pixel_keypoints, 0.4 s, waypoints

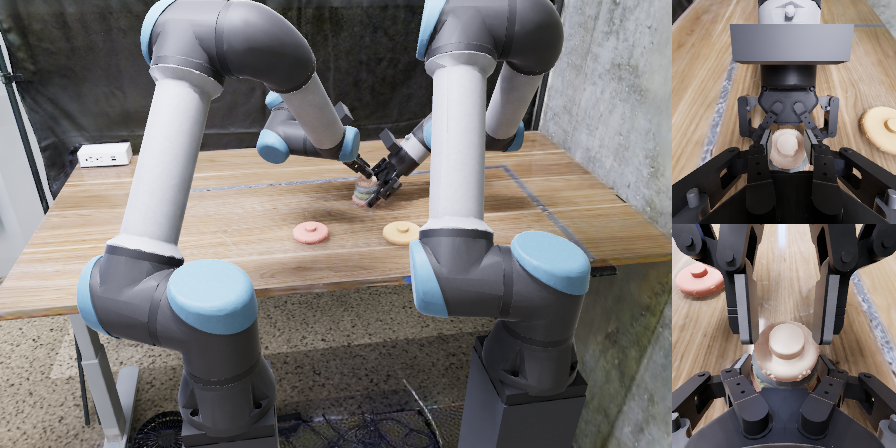R 81 -74 1480, -69 67 28, -15 -51 85, 74. L 73 -141 1440, 71 55 45, 15 50 -85, 36. Camera 713, -1 -86 -51

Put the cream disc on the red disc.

R566410498535468500529447496 L495374500531424500526411500
